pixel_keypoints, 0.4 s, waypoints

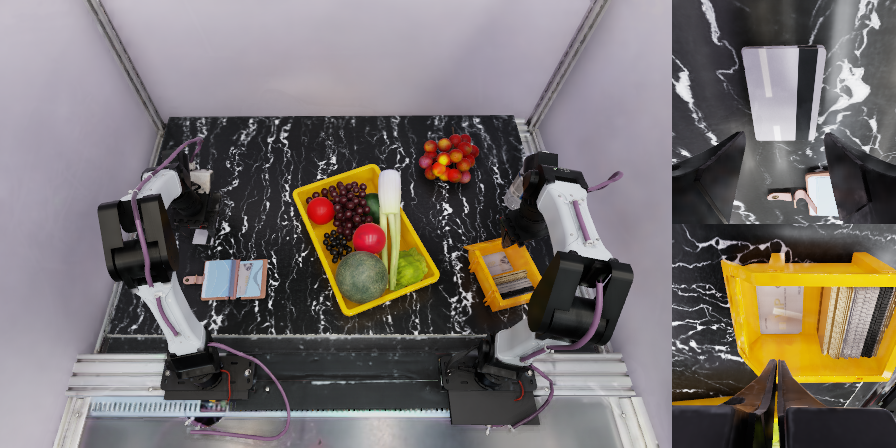R 397 45 942, 25 44 87, 24 84 -49, 0. L -354 20 1076, 2 33 94, 100 6 -4, 64. Camera 963, -1 -50 -86

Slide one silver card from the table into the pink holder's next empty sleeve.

L351491509385518508350515508
